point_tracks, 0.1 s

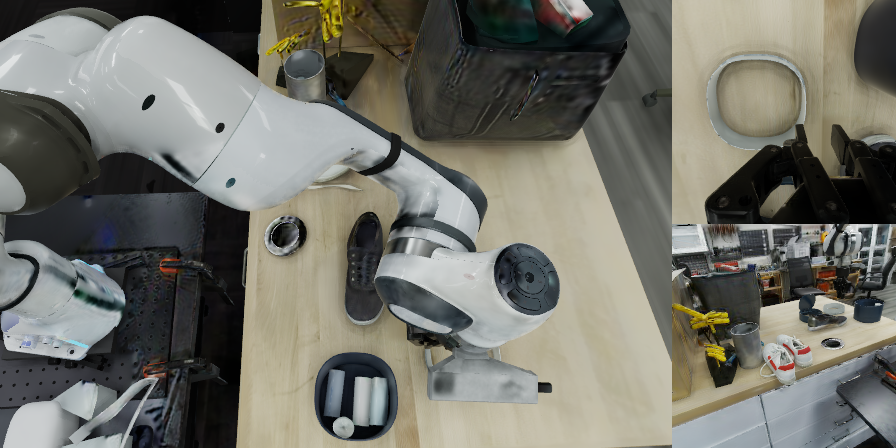R 171 198 718, -3 44 90, -100 -4 -2, 30. Camera 845, -1 -46 -89
0: (459.0, 326.5, 0.610)
1: (453.3, 342.9, 0.718)
2: (423.5, 342.0, 0.717)

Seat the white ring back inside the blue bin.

0: (463.4, 327.5, 0.610)
1: (456.1, 345.1, 0.718)
2: (426.6, 344.3, 0.716)
